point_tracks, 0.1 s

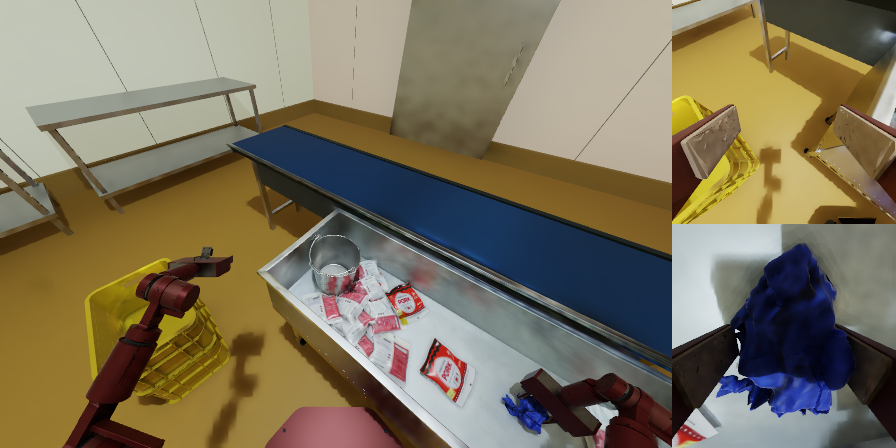R 624 578 688, -1 74 68, 50 59 -64, 63. L -409 124 761, -1 -5 100, 100 0 1, 74. Base. Camera 932, 0 -73 -68
0: (560.7, 399.9, 0.607)
1: (520.4, 393.0, 0.714)
2: (548.7, 422.5, 0.661)
10: (197.4, 268.1, 0.641)
11: (232.3, 259.5, 0.762)
12: (205.2, 259.5, 0.761)
base: (0.000, 0.000, 0.000)

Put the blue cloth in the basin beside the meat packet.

0: (560.0, 400.6, 0.609)
1: (520.0, 393.8, 0.717)
2: (548.0, 423.1, 0.664)
base: (0.000, 0.000, -0.001)
